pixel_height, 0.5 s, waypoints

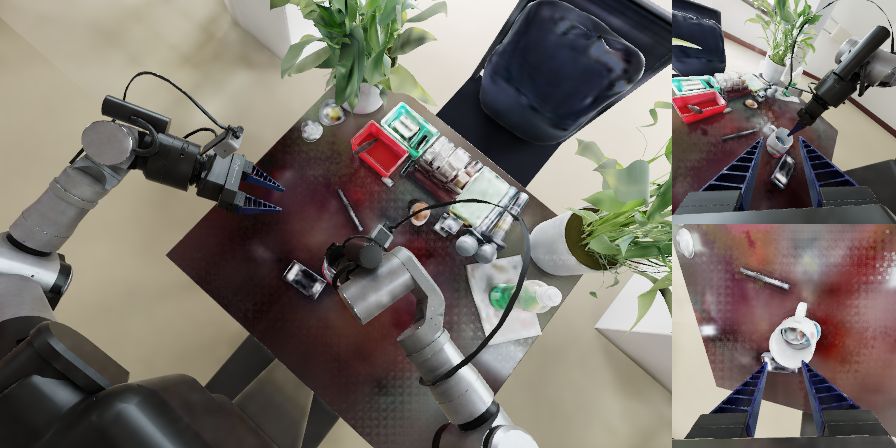R 14 791 84, -17 95 26, 73 30 -61, 50. L -113 635 198, 90 38 -20, -2 -42 -91, 51. Camera 932, 0 97 22, 100 0 0

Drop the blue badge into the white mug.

done
